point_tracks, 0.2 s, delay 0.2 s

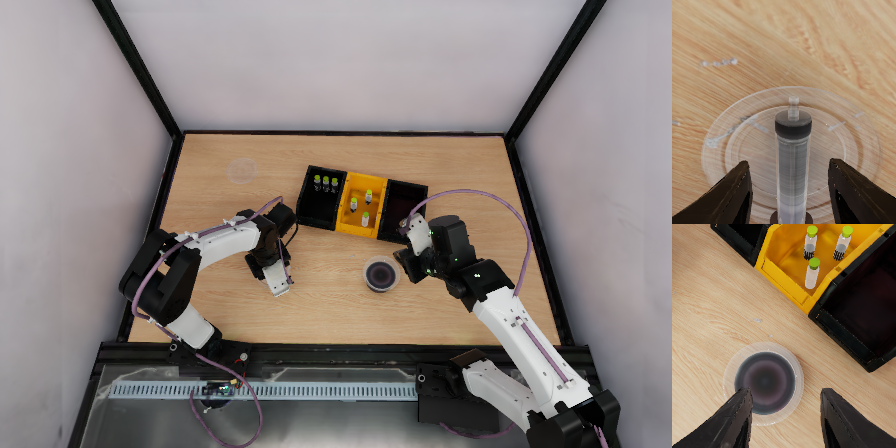R 158 64 853, -39 -12 91, 83 -48 29, 37. L -172 127 1002, -1 49 87, -86 44 -26, 39. Camera 968, 0 -49 -87
0: (437.4, 262.8, 0.744)
1: (394.7, 257.9, 0.845)
2: (413.6, 245.6, 0.862)
10: (265.6, 251.7, 0.897)
11: (262.7, 275.8, 0.994)
12: (282.3, 265.5, 1.009)

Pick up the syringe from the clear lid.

0: (437.4, 262.7, 0.744)
1: (394.8, 257.9, 0.845)
2: (413.5, 245.7, 0.862)
10: (263.9, 252.8, 0.902)
11: (261.3, 276.9, 0.998)
12: (280.6, 266.5, 1.014)
